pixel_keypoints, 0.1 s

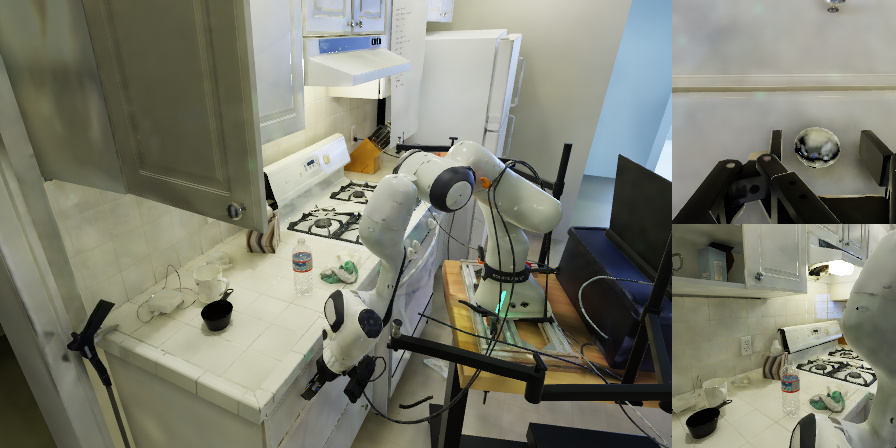R -72 465 1141, -45 68 57, -44 38 -81, 60. Camera 780, 0 -90 -43

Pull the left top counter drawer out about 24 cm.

R493715501480731498469759504
